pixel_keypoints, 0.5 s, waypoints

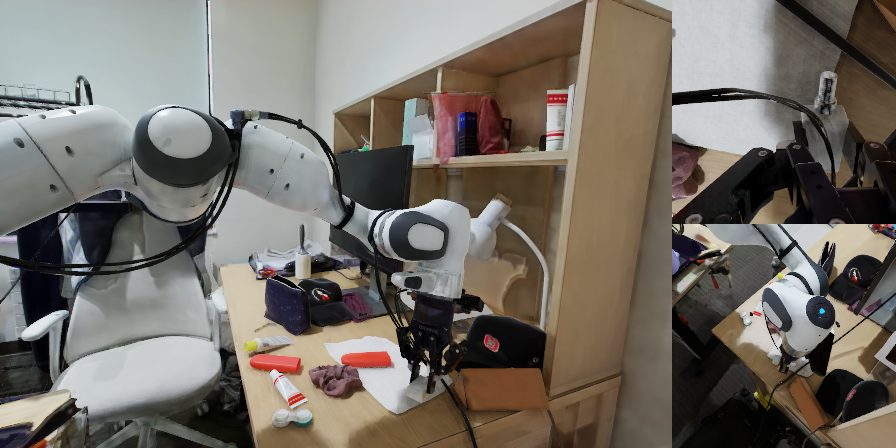R 165 302 621, -17 98 -5, 73 10 -67, 30. Camera 426, 2 -99 -14

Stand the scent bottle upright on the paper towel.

R592625502576714485585721518
